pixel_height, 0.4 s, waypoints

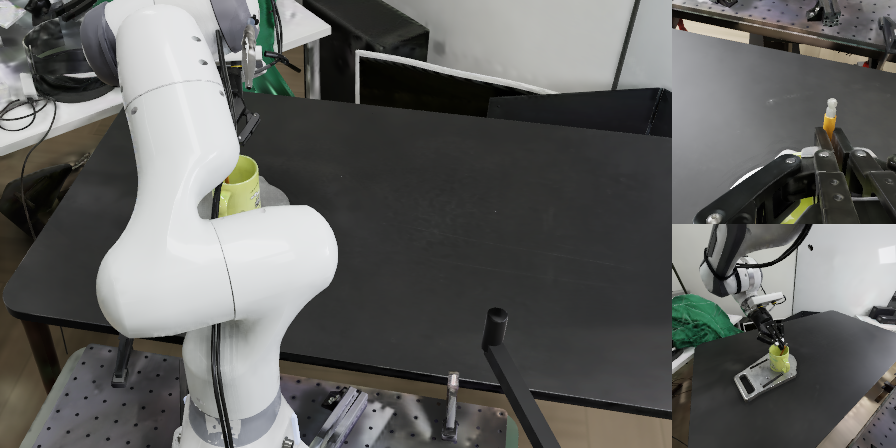R -188 891 1125, 8 58 -81, -100 -1 -10, 7. Camera 1045, 0 68 74, 100 0 0

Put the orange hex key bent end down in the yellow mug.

R225163153500500500532
